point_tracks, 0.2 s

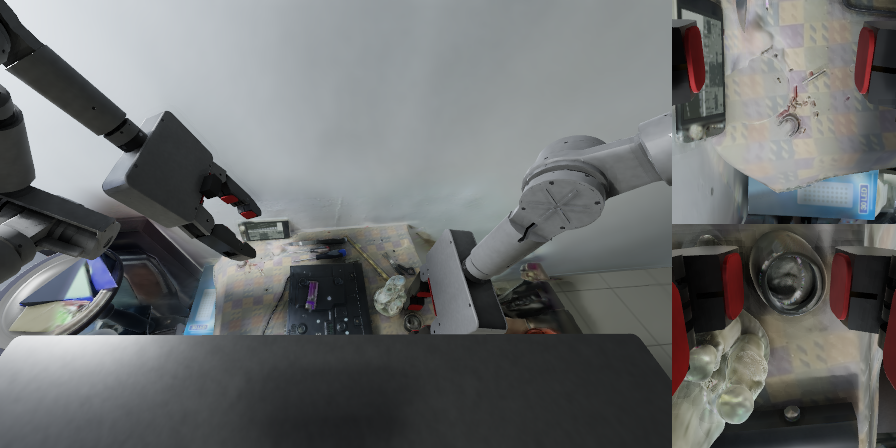R 203 249 590, -6 61 79, -6 78 -62, 67. L -220 22 581, 30 51 81, 3 84 -54, 106. Base. Head 0 52. Camera 638, 1 -61 -79
0: (433.1, 304.9, 0.496)
1: (412.2, 303.7, 0.617)
2: (417.3, 338.8, 0.563)
10: (215.2, 205.3, 0.484)
11: (244.8, 255.2, 0.547)
12: (253.5, 212.4, 0.615)
base: (0.000, 0.000, 0.000)
head: (0.000, 0.906)

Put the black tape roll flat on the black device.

0: (432.8, 305.1, 0.497)
1: (412.2, 305.2, 0.616)
2: (416.9, 337.4, 0.567)
head: (0.000, 0.905)
